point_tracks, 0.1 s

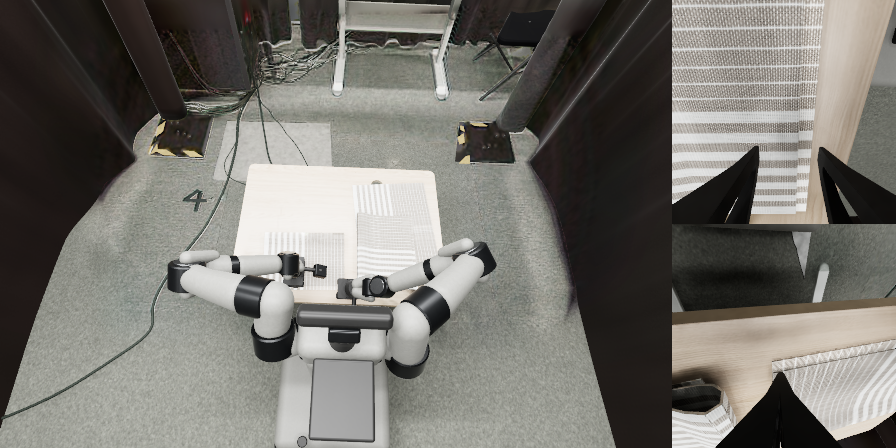R 32 233 1307, -26 21 94, -97 -9 -24, 0. L -142 197 1316, -1 47 88, -3 88 -47, 46. Camera 1299, 2 -47 -88
0: (355.8, 288.4, 1.194)
1: (347.9, 290.3, 1.310)
2: (342.5, 290.0, 1.305)
10: (293.0, 267.1, 1.211)
11: (295.3, 288.7, 1.301)
12: (296.7, 271.0, 1.332)

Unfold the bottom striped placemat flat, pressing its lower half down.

10: (293.1, 268.4, 1.216)
11: (295.2, 289.7, 1.306)
12: (296.7, 272.0, 1.338)
